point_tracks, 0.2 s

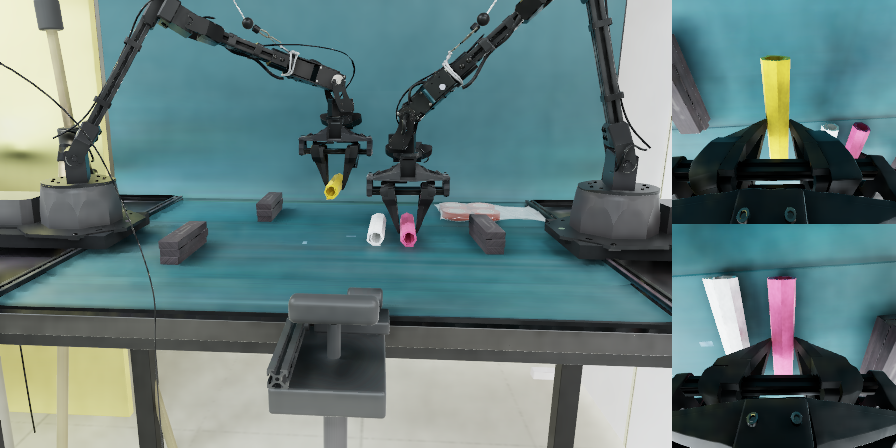R 134 5 1027, 1 97 23, 99 1 -11, 28. L -1 -85 1154, 1 97 24, 99 2 -11, 27. Camera 265, 0 -97 -23
0: (408.9, 162.8, 0.999)
1: (394.9, 226.5, 1.030)
2: (420.6, 226.9, 1.025)
10: (335.0, 126.0, 1.125)
11: (346.4, 183.9, 1.151)
12: (324.4, 183.6, 1.156)

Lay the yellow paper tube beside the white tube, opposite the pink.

0: (408.9, 162.8, 0.999)
1: (391.3, 226.4, 1.031)
2: (424.3, 226.9, 1.024)
10: (335.0, 126.0, 1.125)
11: (346.0, 183.9, 1.151)
12: (324.8, 183.6, 1.156)
